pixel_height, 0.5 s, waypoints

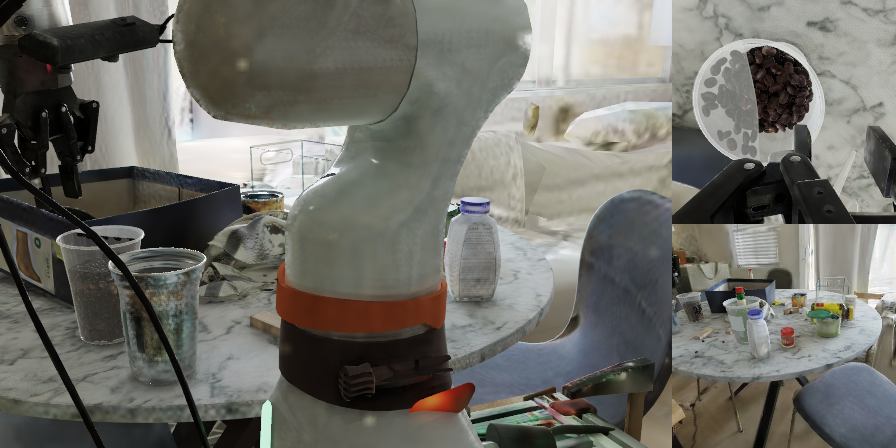R -299 170 804, 6 99 11, -48 13 -87, 33. Camera 353, 0 25 97, 100 0 0

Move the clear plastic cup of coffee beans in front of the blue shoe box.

R059191185500500500499
